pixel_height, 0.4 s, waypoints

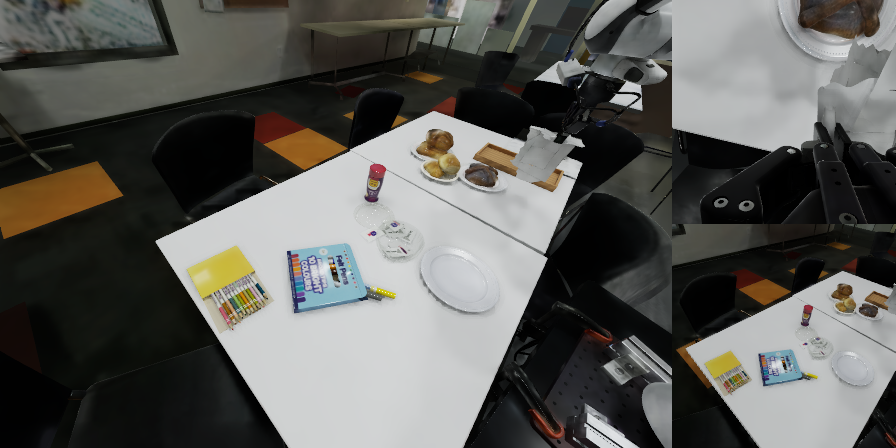R 679 288 687, 4 100 5, 46 -7 88, 9. Camera 518, 5 71 70, 100 -7 0

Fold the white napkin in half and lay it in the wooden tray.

R561132240499516501491
